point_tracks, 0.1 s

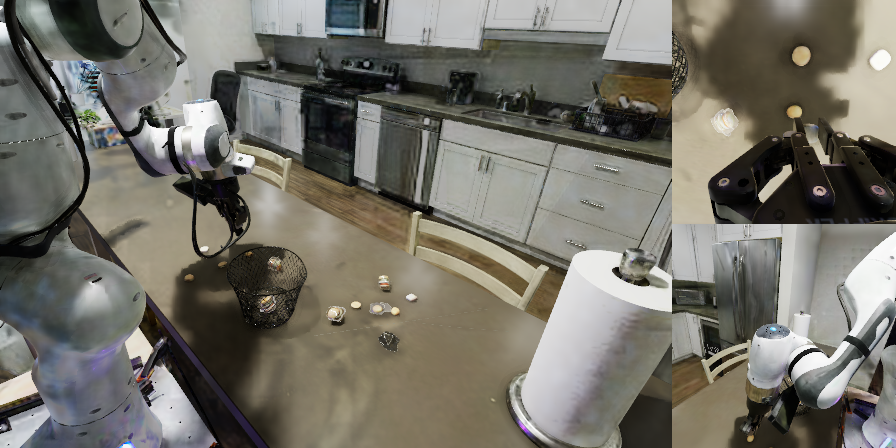R -272 14 1009, 9 83 55, -73 -32 61, 20. Camera 590, 4 -88 -47
0: (225.2, 190.5, 0.943)
1: (240.5, 231.7, 0.997)
2: (232.2, 226.8, 1.022)

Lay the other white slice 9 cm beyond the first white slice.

0: (221.7, 189.8, 0.983)
1: (235.7, 228.1, 1.044)
2: (229.6, 224.4, 1.061)
